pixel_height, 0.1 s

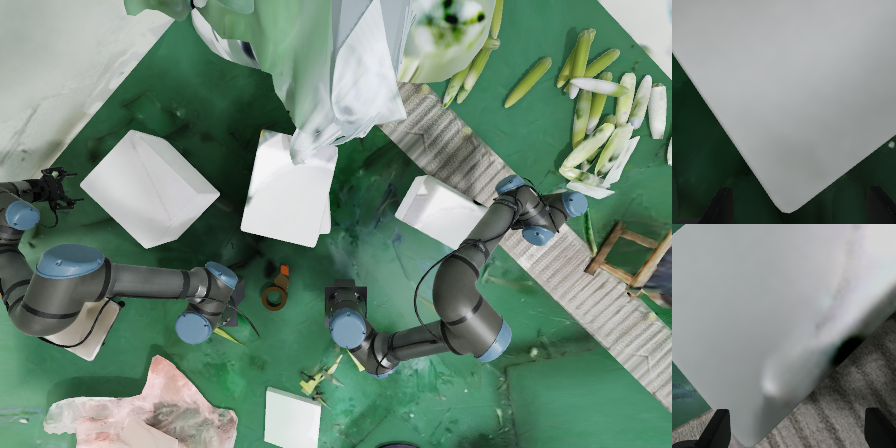R 608 1318 -82, -30 94 -12, -33 2 94, 87. L -949 1291 5, 31 95 9, 16 4 -99, 87. Camera 1565, 0 99 -10, 100 0 0

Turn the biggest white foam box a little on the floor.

R492197303498505495501 L079187274500500500501
